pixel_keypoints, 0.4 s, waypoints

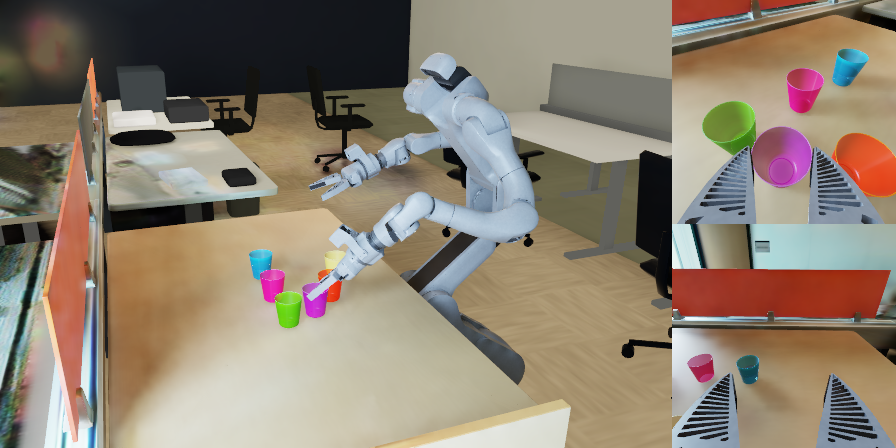R -64 -113 2135, -87 46 -19, -36 -32 88, 119. L -53 189 1758, -67 59 45, 32 -32 89, 79. Camera 864, 0 -94 -34

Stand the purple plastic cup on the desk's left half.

L513552487490578485480597489
